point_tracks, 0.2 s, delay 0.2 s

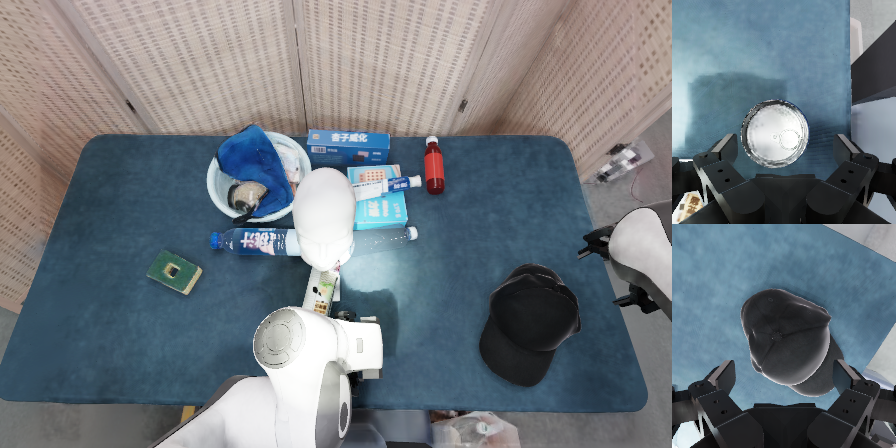R 472 95 638, -1 40 92, 44 83 -36, 85. L 42 257 707, 33 37 87, 1 92 -40, 85. Camera 865, 1 -40 -92
0: (657.1, 255.6, 0.528)
1: (581.2, 252.1, 0.657)
2: (622.4, 303.9, 0.619)
10: (337.2, 350.0, 0.603)
11: (358.2, 383.3, 0.686)
12: (356.4, 326.8, 0.728)

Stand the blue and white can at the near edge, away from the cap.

0: (657.1, 255.7, 0.528)
1: (581.2, 252.2, 0.657)
2: (622.3, 303.9, 0.619)
10: (343.2, 346.1, 0.627)
11: (363.0, 378.9, 0.710)
12: (360.8, 324.3, 0.752)
